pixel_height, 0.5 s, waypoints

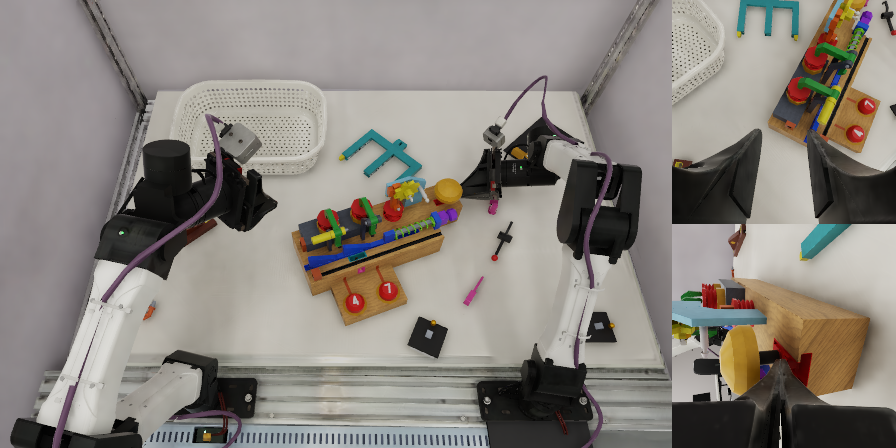R 251 881 593, -94 30 16, 33 92 22, 0. L -123 664 443, 64 42 64, 73 -7 -68, 37. Camera 958, -1 86 50, 100 1 0

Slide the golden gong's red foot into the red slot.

R449194080499499499500 L263195294499499500501
